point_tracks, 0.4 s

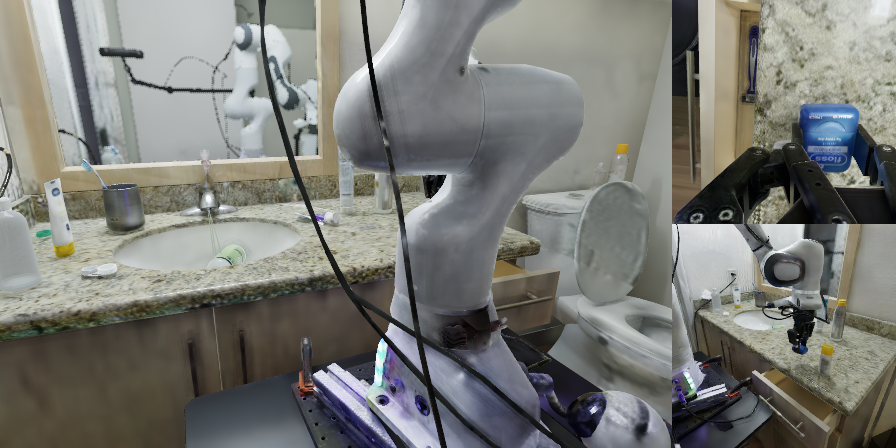R 240 -18 860, -2 96 27, -42 -25 87, 40. Camera 306, 0 -95 -30
0: (447.5, 162.3, 0.828)
1: (451.6, 219.0, 0.833)
2: (433.9, 212.9, 0.886)

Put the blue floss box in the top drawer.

0: (494.5, 172.7, 0.766)
1: (490.6, 230.8, 0.793)
2: (484.1, 228.0, 0.811)
